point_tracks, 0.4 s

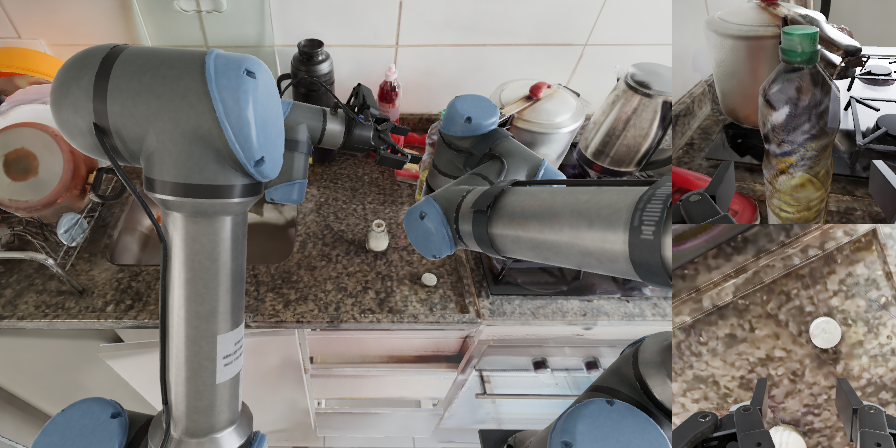R 185 36 839, -1 62 78, -44 70 -57, 48. L 167 -166 896, 93 10 35, 16 75 -64, 87. Camera 758, -1 -65 -76
0: (442.0, 201.7, 0.745)
1: (434.5, 229.9, 0.858)
2: (423.8, 254.5, 0.820)
10: (363.4, 135.9, 0.854)
11: (422.1, 162.4, 0.862)
12: (408.0, 130.4, 0.930)

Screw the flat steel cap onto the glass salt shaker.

0: (442.2, 230.7, 0.760)
1: (434.8, 255.8, 0.871)
2: (427.5, 282.1, 0.830)
10: (363.3, 135.7, 0.854)
11: (422.0, 162.4, 0.862)
12: (407.9, 130.2, 0.931)
